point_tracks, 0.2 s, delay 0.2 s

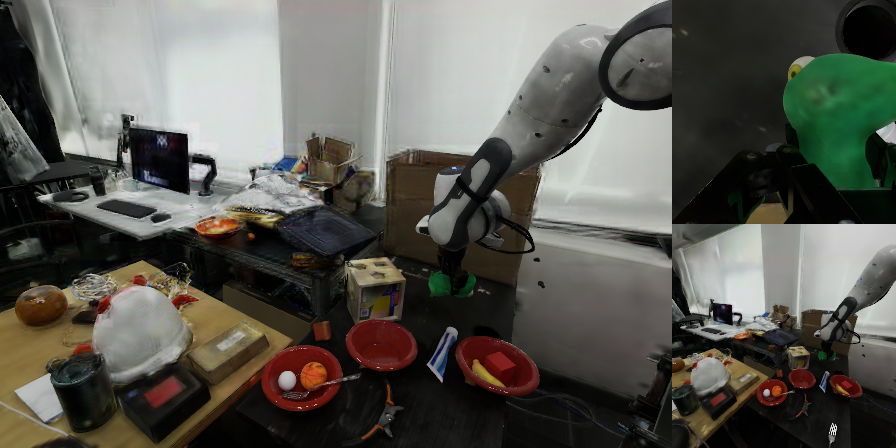R 321 172 910, 15 86 49, 13 47 -87, 46. Camera 620, 1 -93 -37
0: (451.7, 250.4, 0.852)
1: (445.8, 278.3, 0.939)
2: (456.1, 293.3, 0.882)

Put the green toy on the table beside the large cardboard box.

0: (473.1, 249.1, 0.935)
1: (469.9, 275.6, 1.014)
2: (473.8, 281.5, 0.992)
